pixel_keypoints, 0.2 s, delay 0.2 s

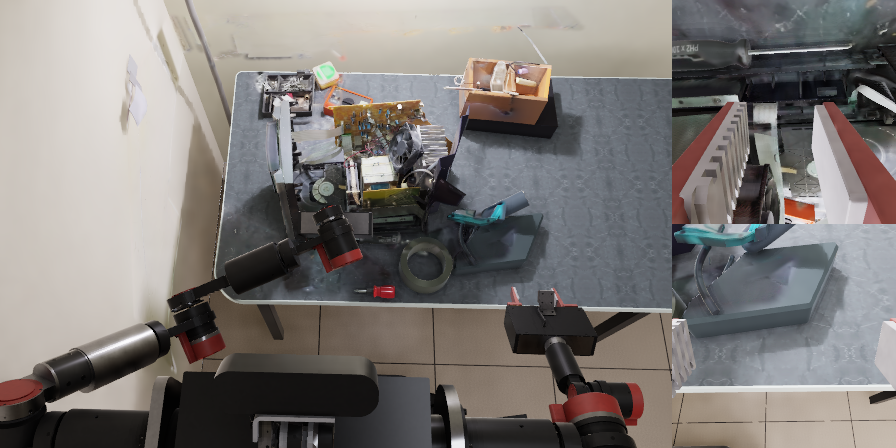R 389 140 1218, 5 -45 89, 100 2 -4, 70. L 10 14 1320, 8 10 99, -100 -1 8, 24. Camera 1383, -1 -38 -92

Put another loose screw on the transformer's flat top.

R712661500673605500719606500 L478513587469531576490524581
